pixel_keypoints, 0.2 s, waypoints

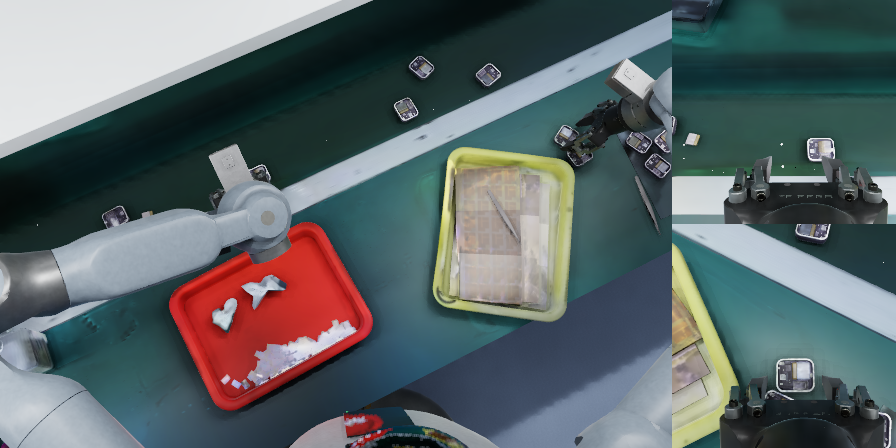R 460 -171 1270, -25 10 96, 57 -79 23, 60. L -173 -67 1138, -22 -19 96, 90 -42 12, 56. Camera 1197, 0 -28 -96

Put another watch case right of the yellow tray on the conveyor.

R769349510723386512736356507 L408458500423428500381457500
